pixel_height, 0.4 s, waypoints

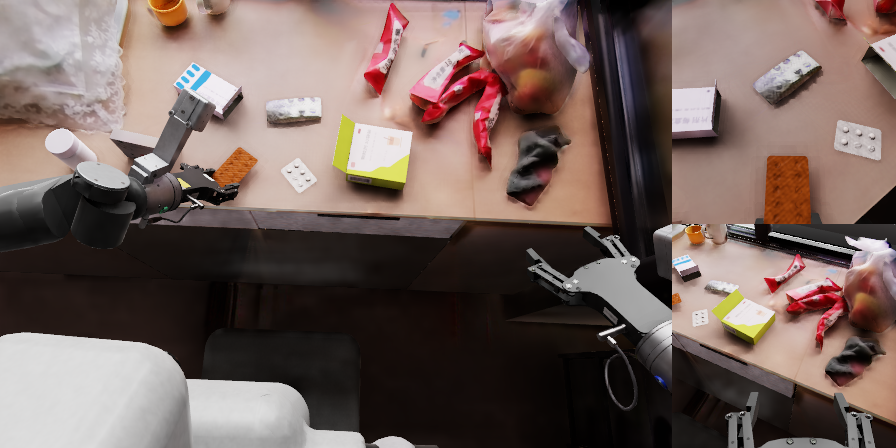R 278 529 139, -28 57 77, 94 0 34, 70. L -196 727 312, 32 83 46, 82 0 -57, 45. Camera 758, 1 95 31, 100 -1 0

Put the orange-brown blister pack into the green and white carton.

L247157040502553500496
